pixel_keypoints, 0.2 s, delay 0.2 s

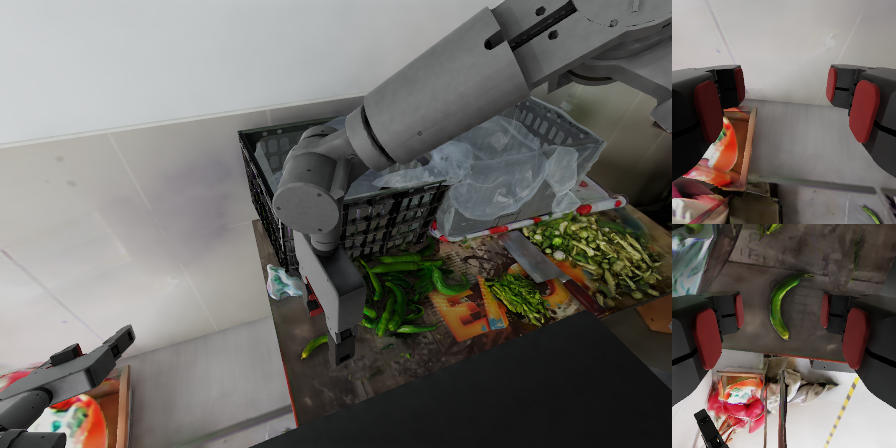R -20 232 685, -1 70 71, 44 64 -63, 106. L -630 319 861, -29 -1 96, 93 -25 28, 106. Base. Head -20 46. Camera 710, 0 -70 -71

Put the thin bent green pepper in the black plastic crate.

R481614509472623507496697508 L247704500293664500241689500 B500500501 E500500
